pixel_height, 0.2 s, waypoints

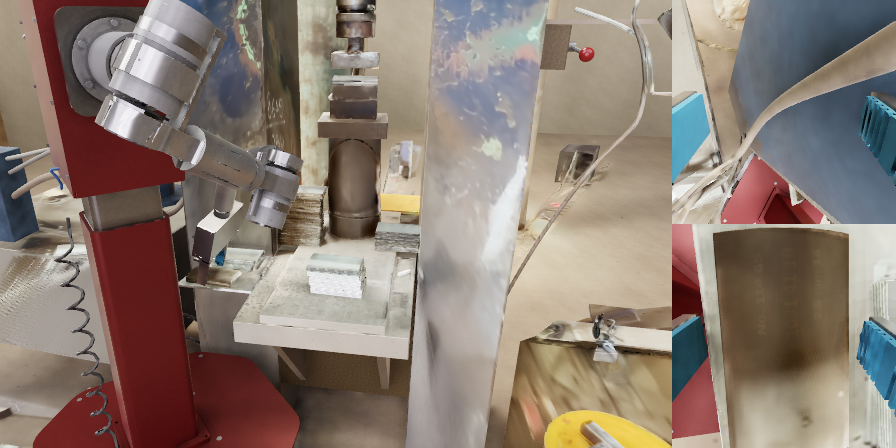R -300 546 1068, -28 94 20, 28 -12 95, 74. L -444 75 1396, 48 83 28, 84 -35 -41, 74. Camera 550, 0 37 93, 100 0 0

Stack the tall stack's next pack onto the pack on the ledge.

R216258038505500499500
